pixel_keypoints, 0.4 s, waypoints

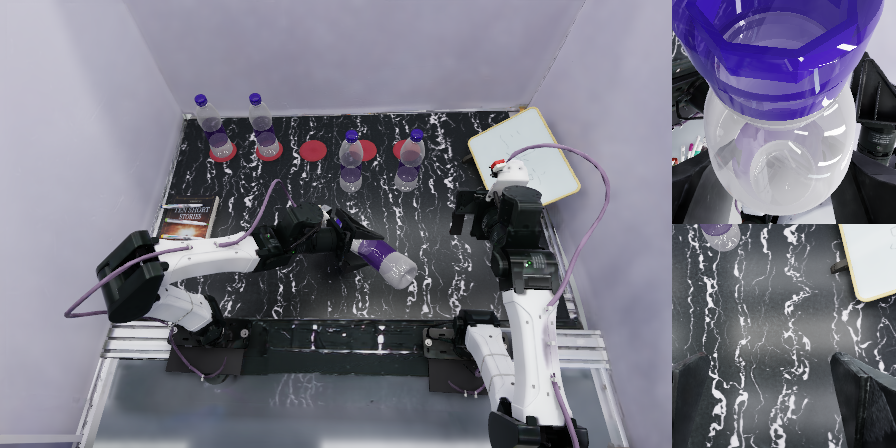R 306 -23 819, 4 -50 87, 100 2 -4, 91. L 80 51 852, 88 -1 47, 23 -86 -46, 59. Camera 958, -3 -49 -87

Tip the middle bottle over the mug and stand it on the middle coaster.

R660529500616483500668485500 L485524459535508485527526472
